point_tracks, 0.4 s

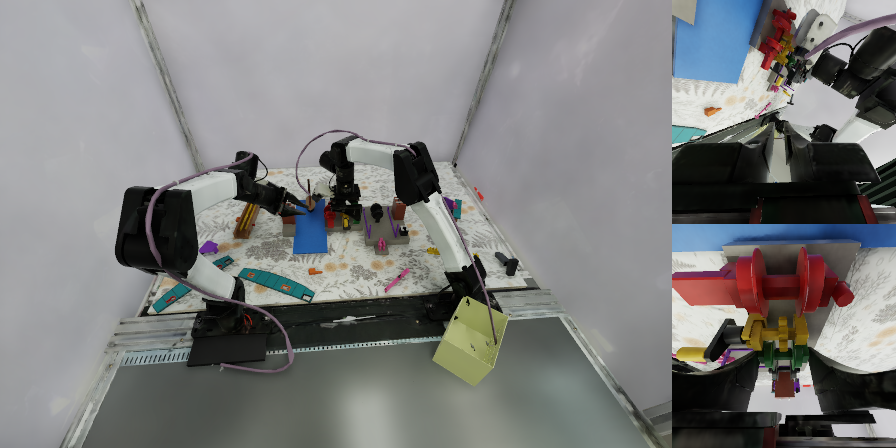R 67 -45 997, 2 72 69, -6 -69 72, 72. L -99 -45 821, 69 17 70, 38 -91 -15, 17. Camera 707, 0 -73 -69
0: (356.1, 183.1, 0.914)
1: (356.6, 220.0, 0.964)
2: (353.7, 202.9, 1.030)
10: (265.9, 198.8, 0.737)
11: (304.0, 202.4, 0.819)
12: (299.4, 214.3, 0.824)

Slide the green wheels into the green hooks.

0: (355.6, 182.8, 0.914)
1: (356.2, 221.1, 0.958)
2: (352.9, 201.3, 1.035)
10: (265.9, 198.8, 0.737)
11: (304.1, 202.2, 0.818)
12: (299.4, 214.4, 0.824)
